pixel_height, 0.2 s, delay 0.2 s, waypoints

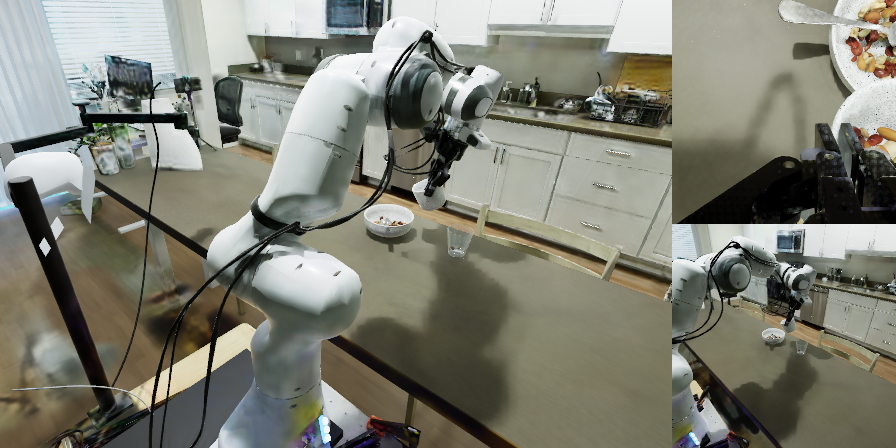R 266 440 1010, -35 94 1, 4 0 100, 8. Camera 640, 0 48 88, 100 0 0

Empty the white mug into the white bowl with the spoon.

R429190203499500500492
